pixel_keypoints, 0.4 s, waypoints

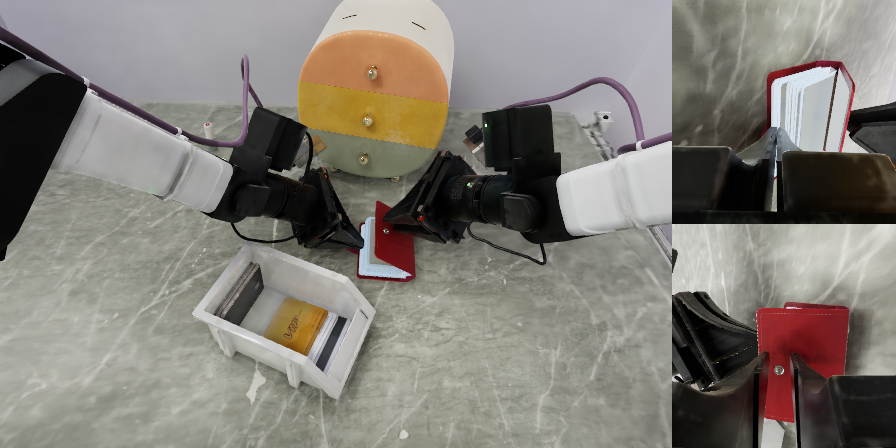R 87 -9 600, -55 -8 83, 69 52 50, 20. L 30 21 630, 70 18 69, 68 -47 -57, 0. Camera 501, 3 -66 -75

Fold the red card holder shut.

R624516506548495504567519506 L460509502524525504515532504
